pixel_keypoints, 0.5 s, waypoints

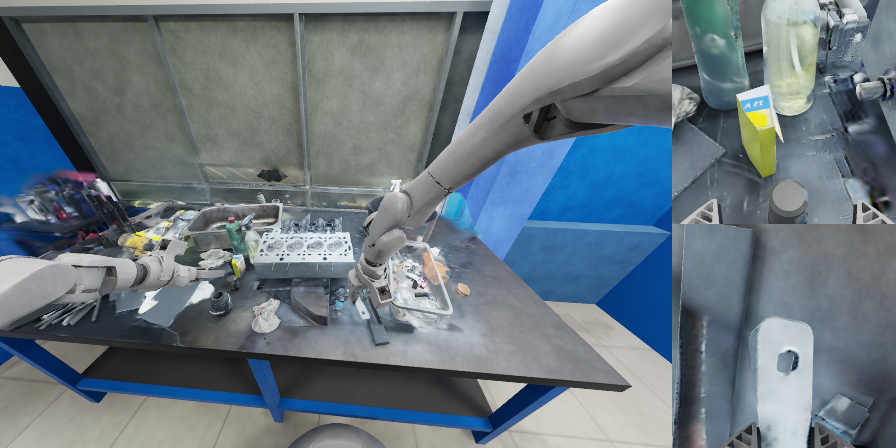R 77 262 651, -10 72 69, -95 15 -29, 26. L -453 174 683, 11 23 97, 99 10 -13, 69. Base. Camera 665, 2 -87 -50

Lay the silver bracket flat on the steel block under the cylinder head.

R500578546499600541490606538 L347573500388574499364569501
